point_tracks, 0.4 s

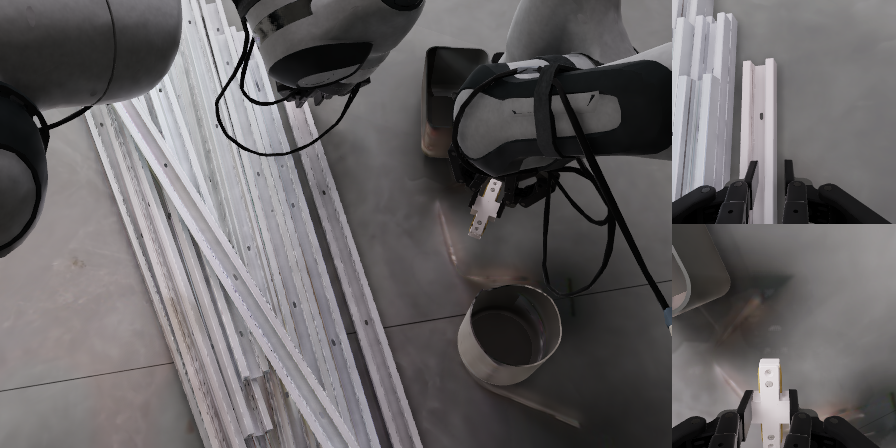R 199 -28 926, -5 55 83, 91 37 -19, 33. L -40 -184 1035, -29 16 94, 94 -15 31, 26. Camera 883, 0 -43 -90
0: (511.4, 143.6, 0.826)
1: (468.6, 195.6, 0.931)
2: (507.1, 210.4, 0.921)
10: (331.8, 67.6, 0.922)
11: (323.2, 96.8, 1.042)
12: (293.7, 99.6, 1.028)

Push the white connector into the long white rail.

0: (521.5, 118.1, 0.778)
1: (486.5, 180.7, 0.880)
2: (501.8, 186.6, 0.876)
10: (326.6, 74.4, 0.923)
11: (319.5, 102.0, 1.043)
12: (289.8, 105.0, 1.030)
